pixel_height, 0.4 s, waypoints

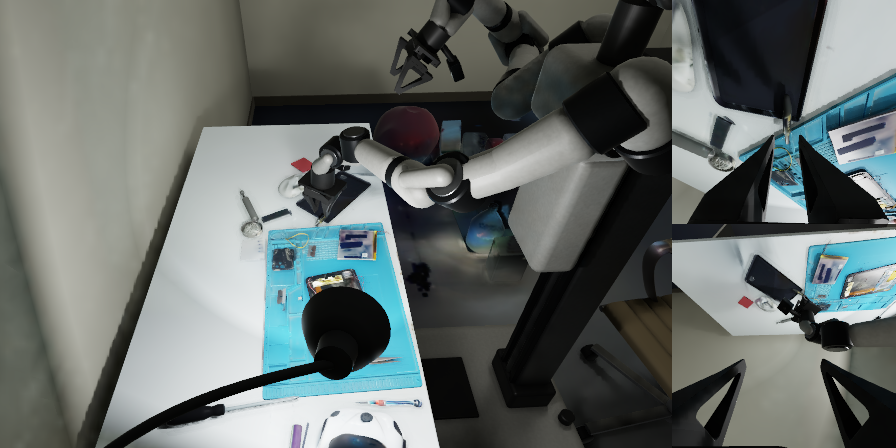R 135 409 929, -58 81 -1, 1 0 -100, 89. L -36 717 847, -5 100 3, 86 6 -50, 29. Camera 762, 0 67 74, 100 0 0

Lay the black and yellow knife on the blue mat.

L321218018501501500501
